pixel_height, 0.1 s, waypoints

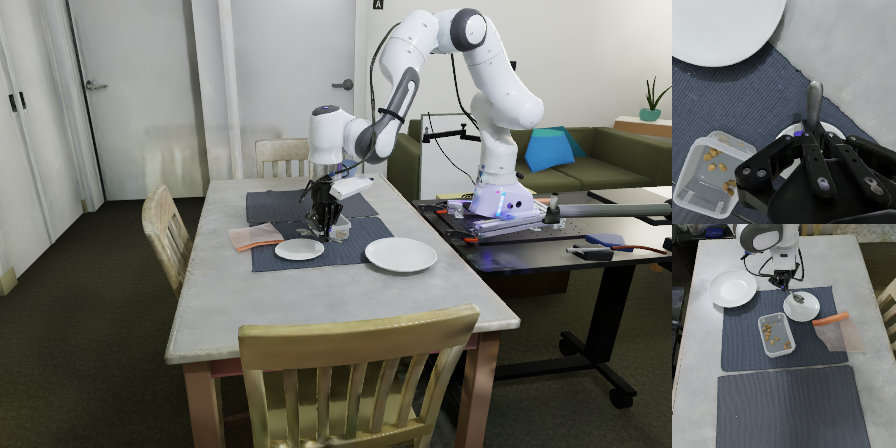R -30 506 1153, -1 100 1, -63 0 -78, 10. Camera 574, 0 37 93, 100 0 0

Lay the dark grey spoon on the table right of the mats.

R324237069499499498490
